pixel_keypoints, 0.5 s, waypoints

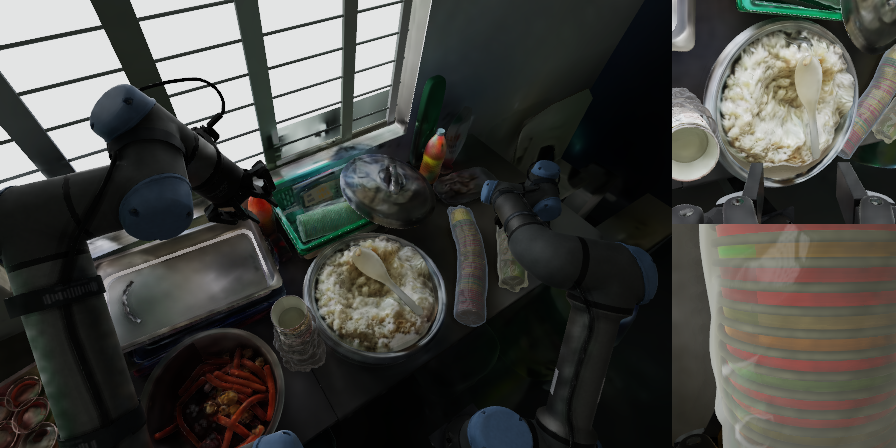R 650 34 1363, -2 66 75, 97 19 -14, 80. L -140 -27 703, 40 35 84, 75 -65 -9, 42. Camera 1129, 0 -62 -78

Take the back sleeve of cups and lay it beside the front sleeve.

R685481500657510501689518500 L387437500440463500416495500
